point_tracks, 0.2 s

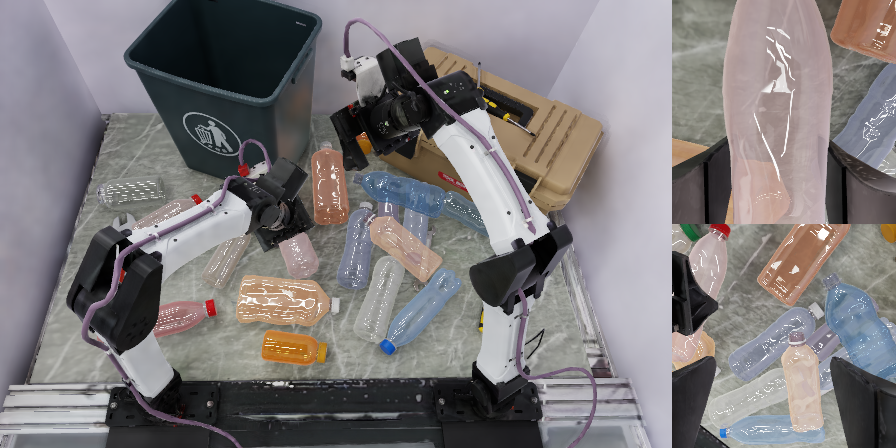R 53 -132 857, -48 3 88, 75 -51 43, 87. L -94 21 987, 6 6 100, 88 -47 -2, 59. Camera 957, 3 -52 -85
0: (405.8, 137.7, 0.752)
1: (343.3, 164.2, 0.834)
2: (386.1, 137.7, 0.880)
10: (280.6, 231.5, 0.868)
11: (307.5, 225.5, 0.987)
12: (273.9, 243.1, 0.988)

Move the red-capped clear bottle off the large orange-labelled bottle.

0: (413.6, 151.5, 0.777)
1: (362.9, 191.8, 0.864)
2: (402.6, 161.8, 0.908)
10: (285.3, 224.6, 0.896)
11: (288.0, 220.0, 1.017)
12: (272.5, 229.2, 1.010)
